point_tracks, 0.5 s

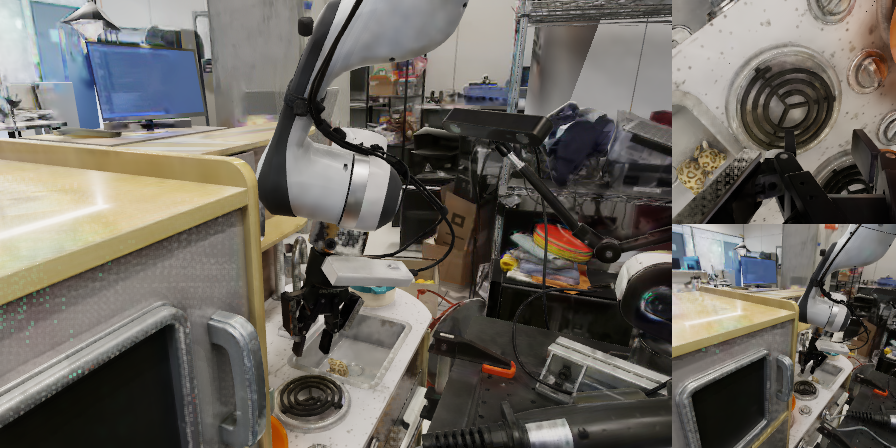R -38 197 717, -23 96 19, -82 -9 -56, 46. Camera 515, 0 -95 -31
0: (328.8, 277.4, 0.695)
1: (329.1, 346.7, 0.736)
2: (293.4, 349.5, 0.698)

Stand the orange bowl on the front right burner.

0: (316.3, 289.3, 0.645)
1: (312.4, 365.1, 0.680)
2: (277.7, 370.2, 0.634)
